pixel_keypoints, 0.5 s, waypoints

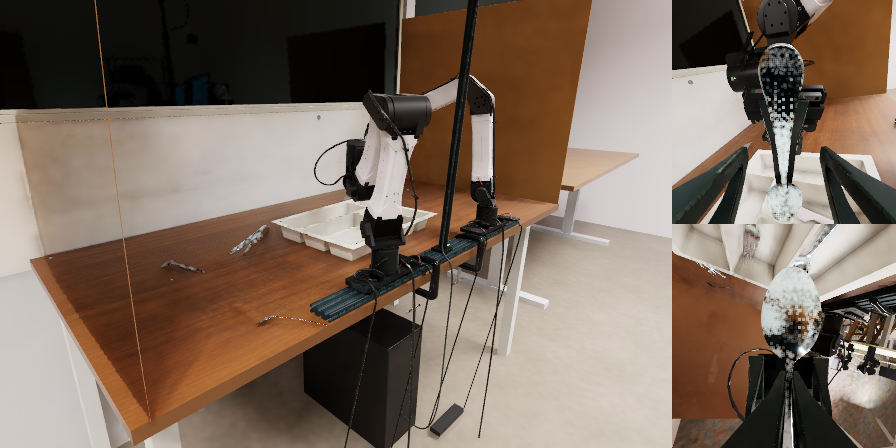R 119 -159 1203, -44 68 -58, 90 34 -27, 6. L 118 -175 1178, 39 -36 85, 90 34 -27, 61. Camera 428, 0 -95 -31

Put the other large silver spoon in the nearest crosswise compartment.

R553389500536421499542424501 L526427500542413507536410493
